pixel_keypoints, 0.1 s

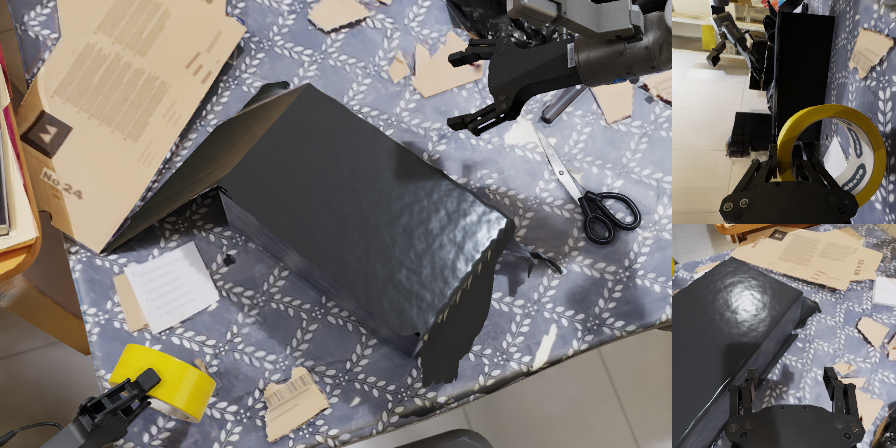R 136 -148 898, -82 14 56, 7 -94 33, 72. L -190 163 833, 75 -60 27, 0 41 91, 16. Camera 959, 0 -32 -95

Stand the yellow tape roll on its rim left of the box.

R726262500621360499622246501 L222850518321739499317734516
